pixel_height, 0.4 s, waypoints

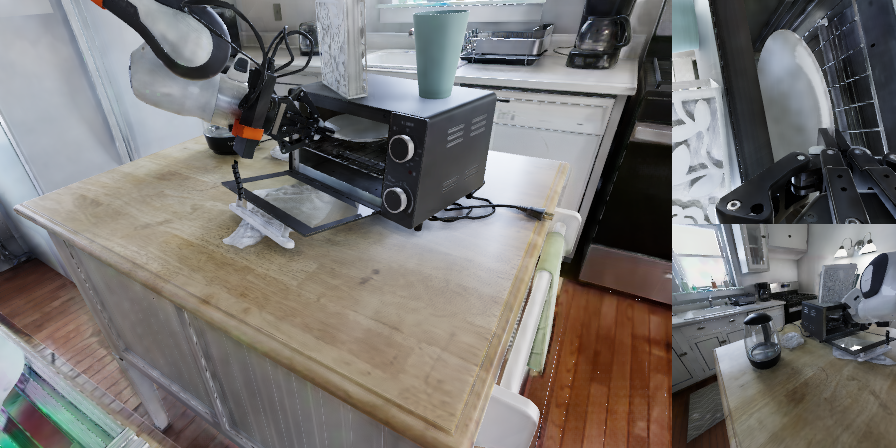R -30 240 733, 87 41 27, -40 91 -9, 3. Camera 378, -3 53 85, 100 5 0

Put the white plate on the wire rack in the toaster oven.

R331142115496500504497
